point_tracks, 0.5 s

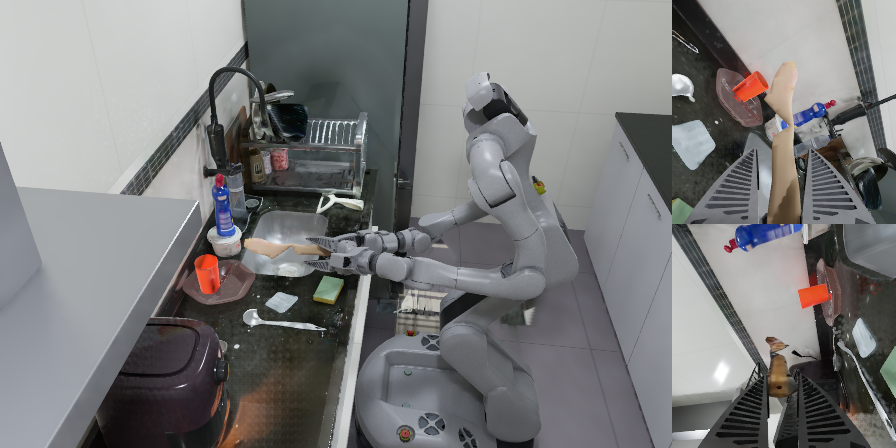R -22 84 1937, -89 9 -44, -7 94 34, 39. L -82 85 1890, -80 -12 58, 10 -99 -7, 64. Camera 1327, 0 -83 -56
0: (361.9, 246.2, 1.989)
1: (329.8, 241.7, 1.927)
2: (328.5, 258.5, 1.947)
10: (340.7, 256.9, 1.820)
11: (311.0, 237.7, 1.887)
12: (308.4, 264.3, 1.893)

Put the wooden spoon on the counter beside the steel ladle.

0: (361.9, 246.2, 1.990)
1: (329.5, 244.4, 1.930)
2: (328.7, 255.8, 1.944)
10: (334.4, 256.5, 1.831)
11: (304.1, 243.7, 1.898)
12: (302.7, 257.6, 1.901)
